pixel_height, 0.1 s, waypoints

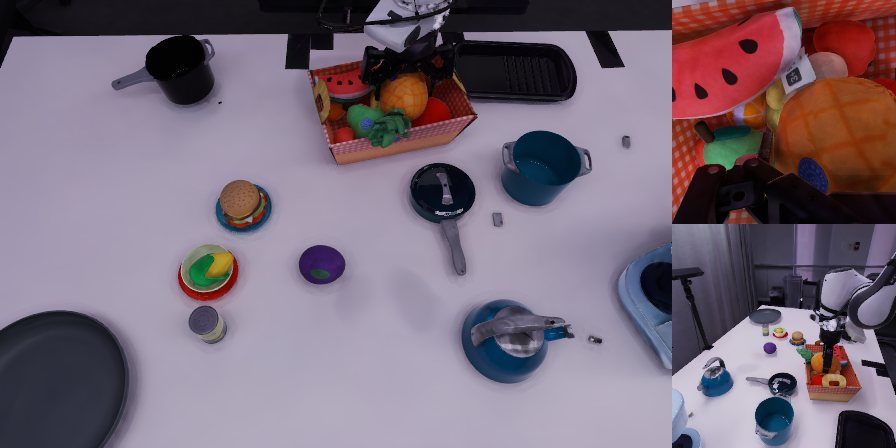R 118 621 569, 1 100 0, 100 -1 8, 88. Camera 721, 0 89 45, 100 0 0

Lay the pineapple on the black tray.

R402095100500500501460
